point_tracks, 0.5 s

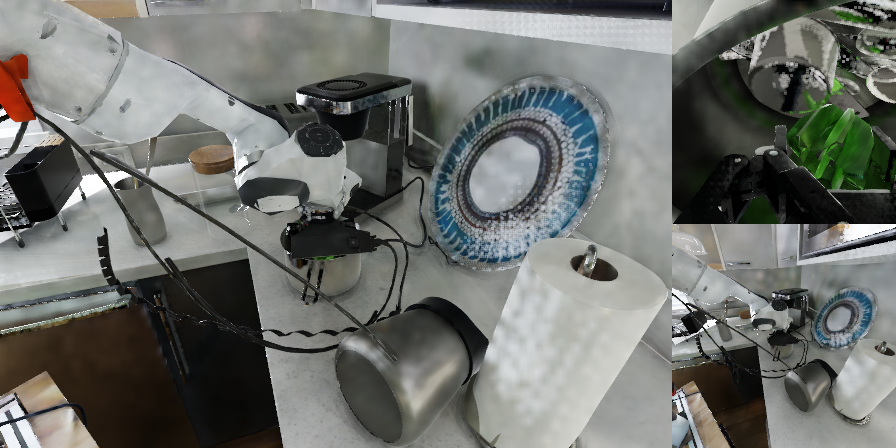R -32 55 855, -2 53 85, -100 7 -7, 60. Camera 536, -2 -85 -52
0: (321.3, 219.5, 0.753)
1: (339.8, 247.3, 0.857)
2: (303.8, 249.8, 0.852)

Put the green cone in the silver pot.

0: (320.7, 218.7, 0.751)
1: (331.5, 247.2, 0.855)
2: (311.3, 248.6, 0.852)
